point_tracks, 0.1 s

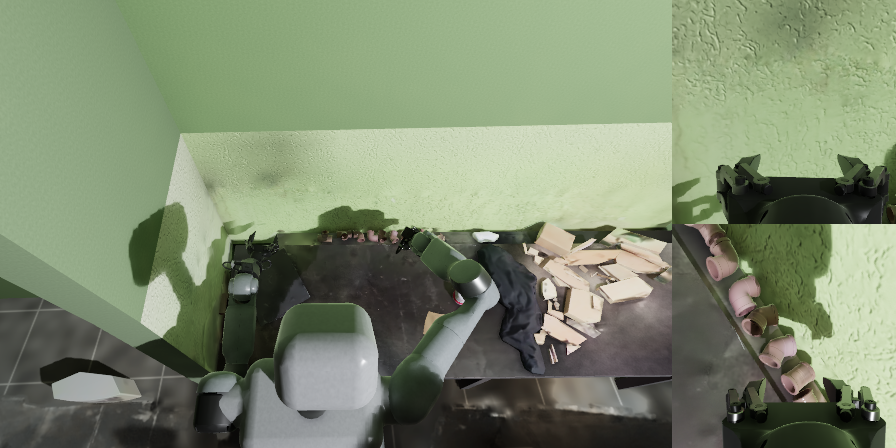R 310 58 1606, -6 -4 100, 52 -85 0, 67. L -286 39 1456, 11 -67 74, 99 11 -5, 89. Camera 1479, 1 -53 -85
0: (412.2, 239.1, 1.487)
1: (399.8, 245.2, 1.607)
2: (409.9, 228.7, 1.606)
10: (258.0, 255.0, 1.368)
11: (279.1, 235.0, 1.453)
12: (252.8, 232.1, 1.459)

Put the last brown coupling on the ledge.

0: (410.5, 245.1, 1.467)
1: (394.9, 248.4, 1.586)
2: (410.4, 233.5, 1.585)
